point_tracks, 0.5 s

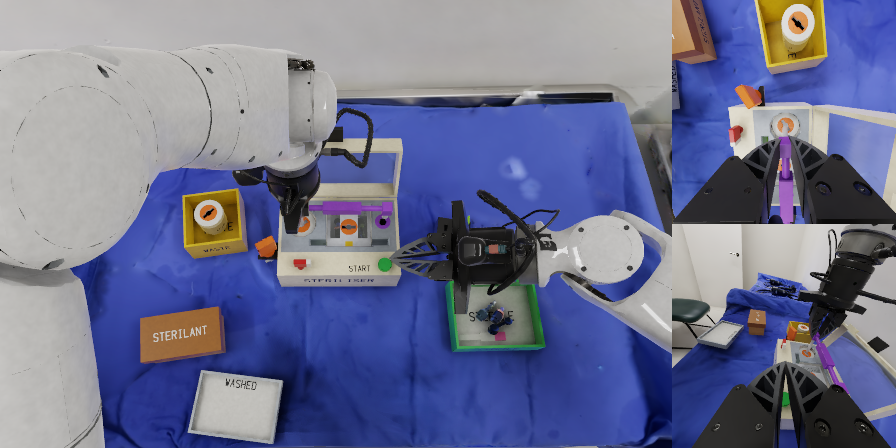R 90 49 692, -92 5 39, 1 -99 17, 0. L -58 -25 762, -1 39 92, 1 -92 39, 16. Camera 825, 0 -37 -93
0: (488.4, 256.5, 0.645)
1: (399.9, 266.0, 0.690)
2: (399.8, 251.8, 0.693)
10: (293.2, 169.8, 0.651)
11: (299.1, 197.5, 0.769)
12: (298.3, 218.4, 0.755)

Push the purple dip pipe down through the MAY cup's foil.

0: (488.3, 256.4, 0.645)
1: (399.8, 265.9, 0.690)
2: (399.7, 251.7, 0.693)
10: (293.9, 175.5, 0.669)
11: (299.3, 206.1, 0.783)
12: (298.8, 217.6, 0.775)
